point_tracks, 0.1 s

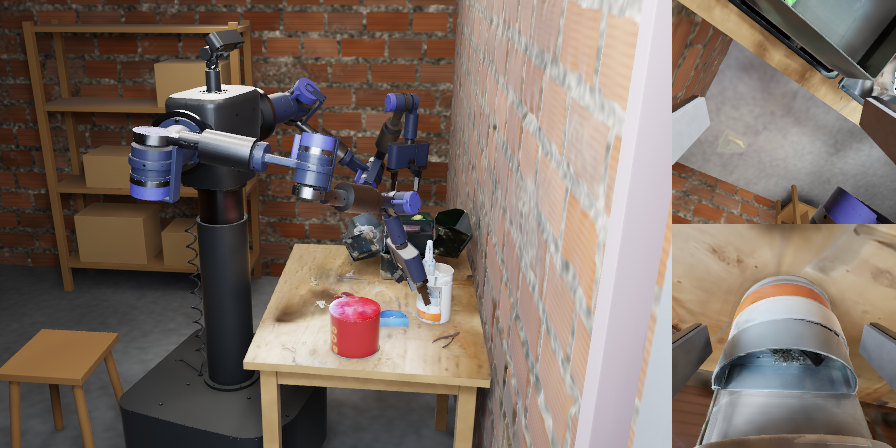R 242 201 1867, 35 83 43, -29 -33 90, 87. L 247 -126 2307, -5 93 36, -88 13 -46, 90. Camera 909, 0 -94 -34
0: (407.0, 260.1, 1.815)
1: (427.5, 301.9, 1.819)
2: (412.2, 285.9, 1.915)
10: (408.2, 156.1, 2.263)
11: (392.2, 190.3, 2.282)
12: (417.7, 187.0, 2.332)

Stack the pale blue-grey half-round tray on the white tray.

0: (407.3, 260.2, 1.816)
1: (427.7, 301.9, 1.820)
2: (412.7, 286.2, 1.915)
10: (408.1, 156.1, 2.264)
11: (392.2, 190.3, 2.282)
12: (417.6, 187.0, 2.333)
